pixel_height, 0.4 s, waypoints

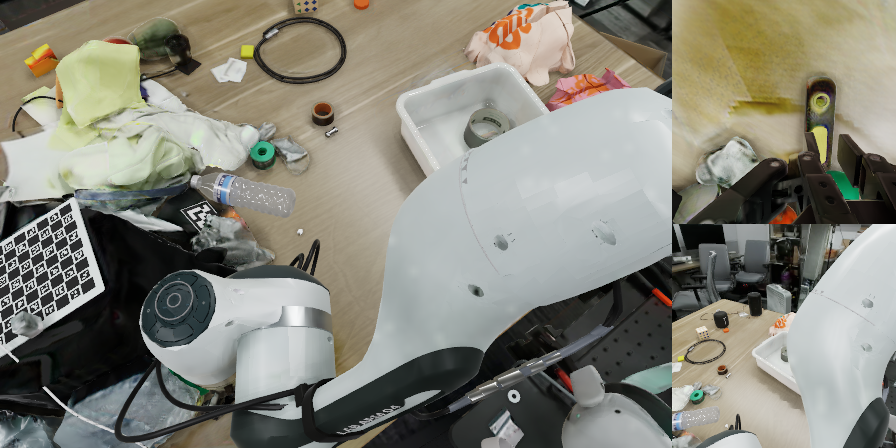R -142 736 108, 0 100 -3, -36 -3 -93, 20. Camera 794, 0 89 45, 100 0 0

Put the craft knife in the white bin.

R241379057503500500499
